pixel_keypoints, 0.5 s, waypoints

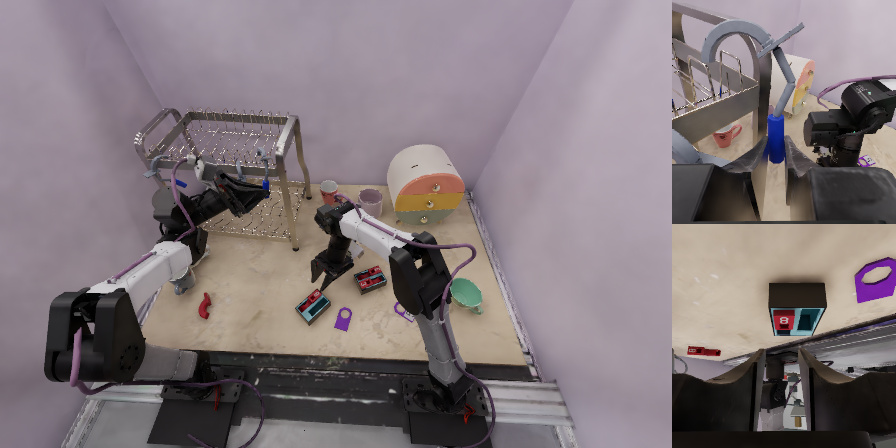R -46 174 780, -23 78 59, 70 55 -45, 33. L -187 -87 670, 83 -52 18, 50 58 -64, 15. Camera 801, -1 -63 -78

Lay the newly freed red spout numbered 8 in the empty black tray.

R493545500480581498490595502 L388500544431468553429463538
